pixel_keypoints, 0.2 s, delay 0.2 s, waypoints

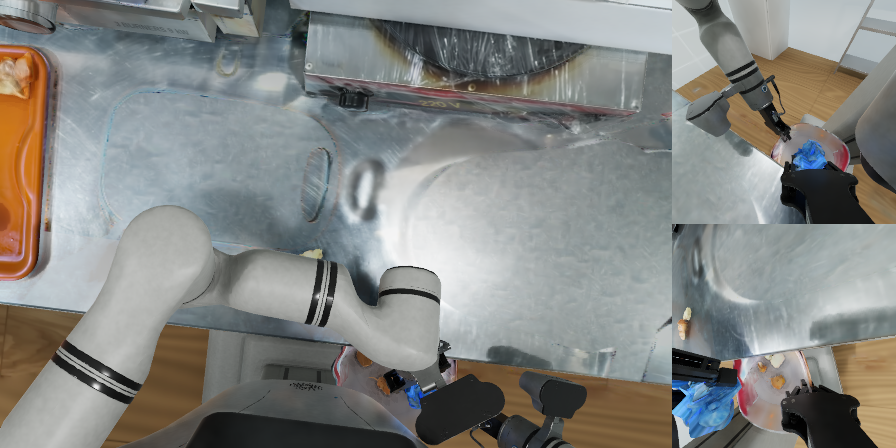R 181 276 883, -50 -17 85, 81 25 53, 4. L 119 223 774, 17 44 88, -91 41 -3, 37. Camera 808, 4 2 -100

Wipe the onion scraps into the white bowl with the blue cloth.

R665803499605749501613750498 L555641441554669458566657457
